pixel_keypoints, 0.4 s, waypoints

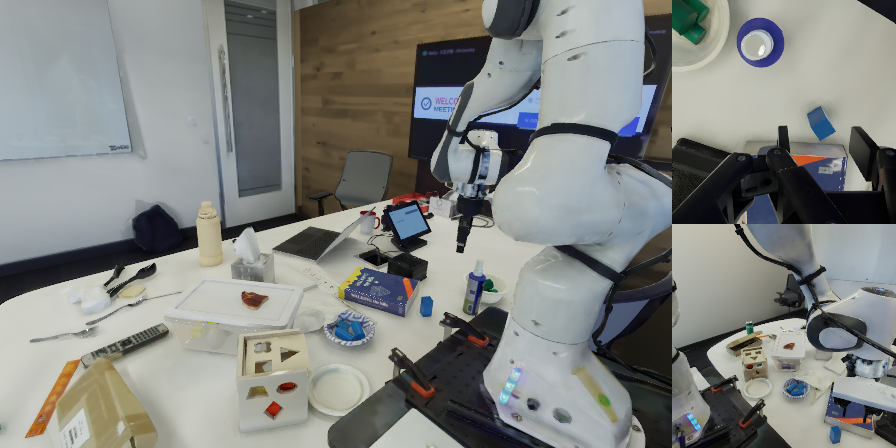R 385 69 1043, -2 93 37, -44 32 -84, 48. Camera 659, 3 -94 -34

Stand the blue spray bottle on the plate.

R645479514639527515638540507
